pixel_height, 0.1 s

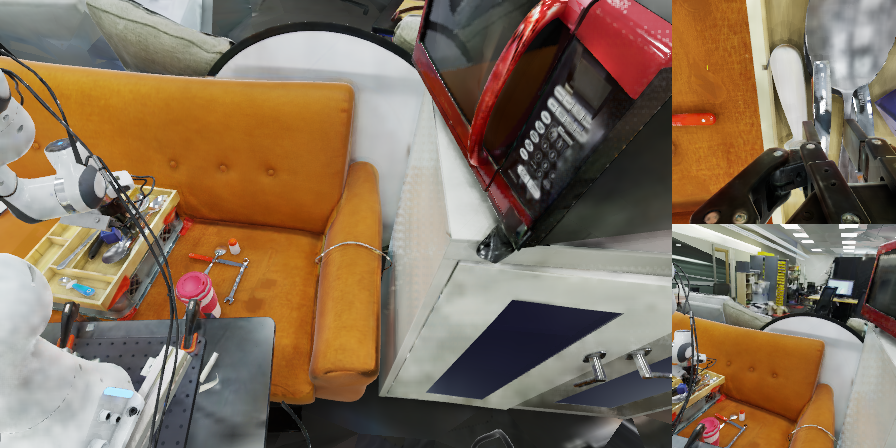R -637 880 638, 0 100 -1, -98 0 19, 25. Camera 1092, 0 80 61, 100 0 0

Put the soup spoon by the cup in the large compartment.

R130232213501500500499
